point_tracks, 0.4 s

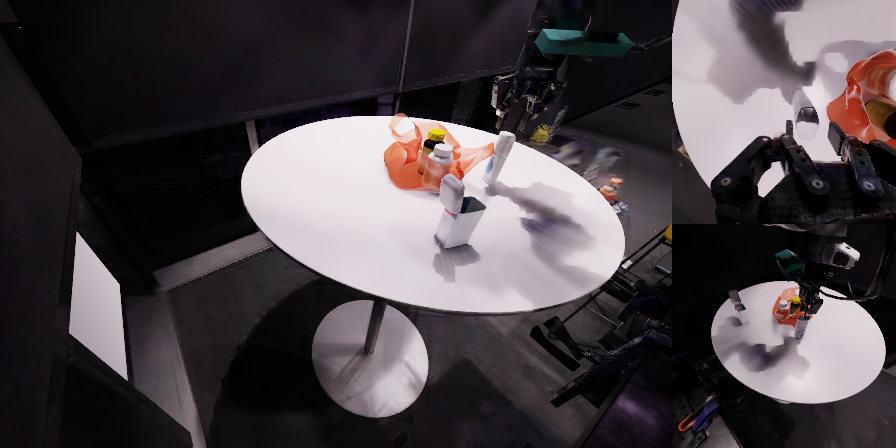R 395 -223 603, -4 78 62, -100 -8 4, 46. Camera 332, 3 -78 -62
0: (539.0, 63.1, 0.528)
1: (526.8, 125.7, 0.601)
2: (496.8, 123.8, 0.604)

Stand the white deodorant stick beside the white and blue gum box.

0: (537.9, 63.8, 0.529)
1: (526.0, 126.1, 0.603)
2: (496.1, 124.3, 0.606)
